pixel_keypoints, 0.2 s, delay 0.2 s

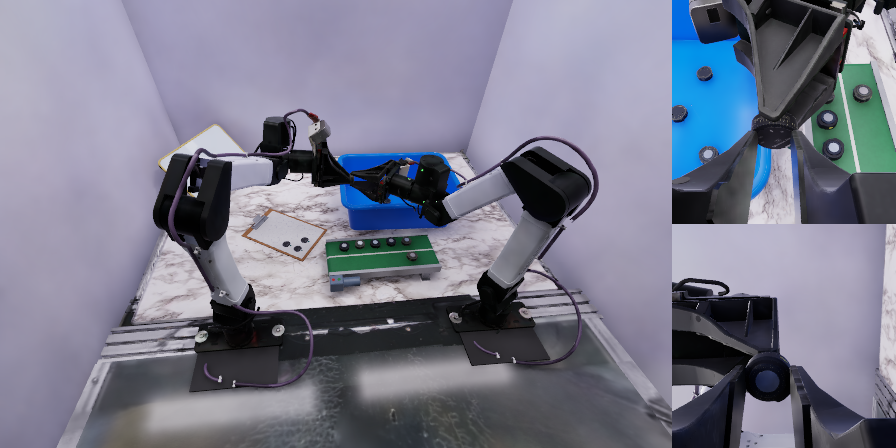R 56 -120 835, -87 -38 33, -8 75 65, 28. L 23 -126 821, 99 2 12, 7 67 -74, 22. Camera 710, 0 -73 -68

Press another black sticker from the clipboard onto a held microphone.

R563455499522422504521440494 L465425501512433505511422496
